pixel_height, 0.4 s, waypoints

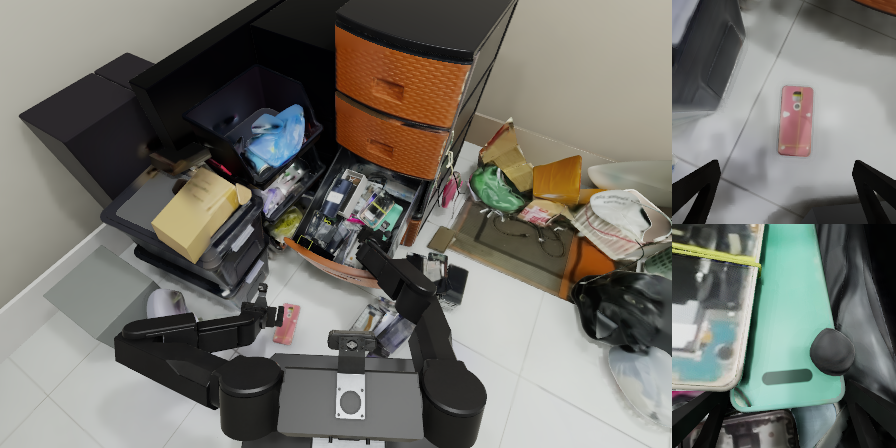R 159 1207 770, 30 60 74, 81 25 -53, 84. L -250 1181 442, 7 86 50, 99 0 -13, 96. Camera 1449, -1 82 57, 100 1 0

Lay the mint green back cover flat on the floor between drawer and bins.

R378236239504498508502 L267311269499500500501
